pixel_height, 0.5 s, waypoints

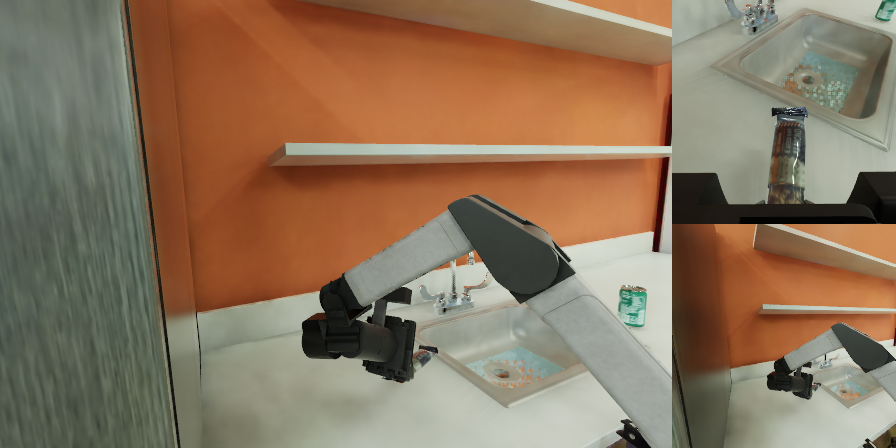R 109 369 576, 56 48 67, 79 -8 -60, 30. Camera 431, -1 13 99, 100 4 0

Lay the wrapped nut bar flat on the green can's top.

R413317137508489504489
